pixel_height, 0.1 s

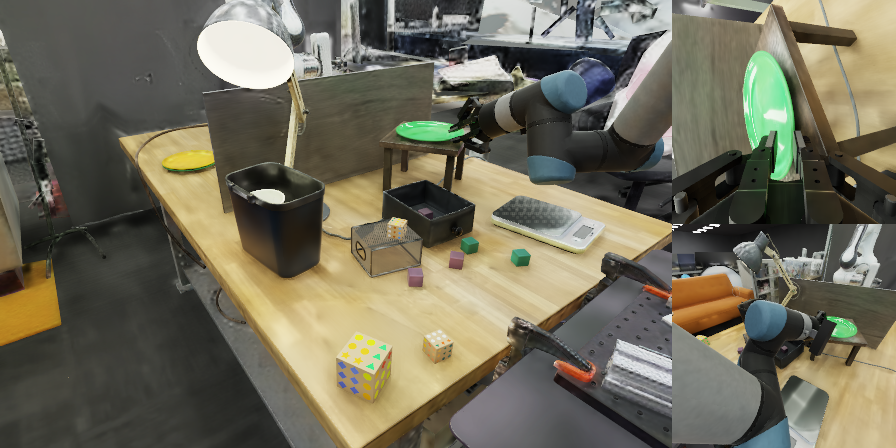R 286 292 964, -41 48 77, 22 87 -43, 16. Camera 466, -1 48 87, 100 2 0

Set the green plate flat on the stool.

R467121209501500500484
